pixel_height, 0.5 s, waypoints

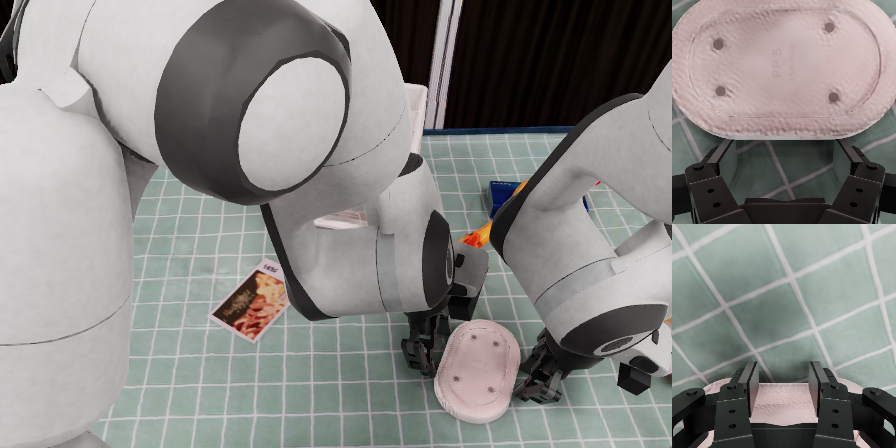R 270 768 446, -25 96 10, -39 -1 -92, 36. L 150 776 498, 26 96 -11, -39 0 -92, 66. Camera 795, 1 72 69, 100 -1 0

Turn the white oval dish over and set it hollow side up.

R521376024500500499499 L437349017500500500501
